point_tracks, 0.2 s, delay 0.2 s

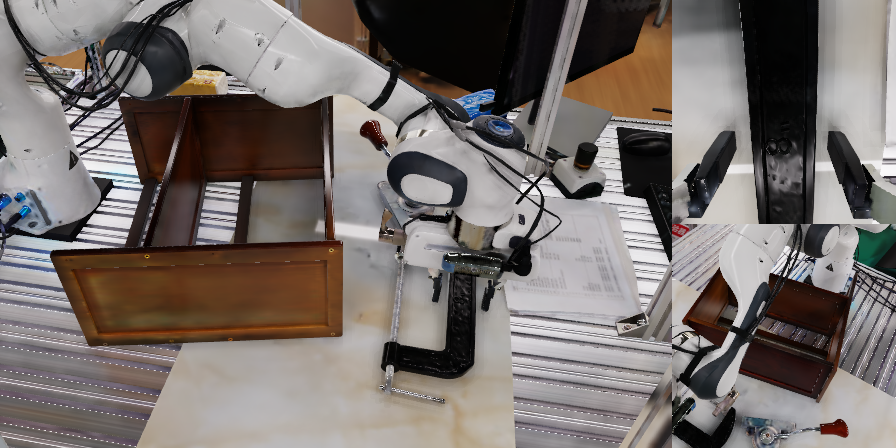R 205 122 1006, -3 74 68, 98 16 -13, 71. Camera 782, 0 -74 -67
0: (475.1, 246.8, 0.925)
1: (434.0, 294.4, 1.012)
2: (490.2, 304.1, 1.000)

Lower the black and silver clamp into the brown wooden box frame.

0: (474.8, 253.8, 0.935)
1: (435.4, 301.2, 1.022)
2: (492.1, 309.0, 1.010)
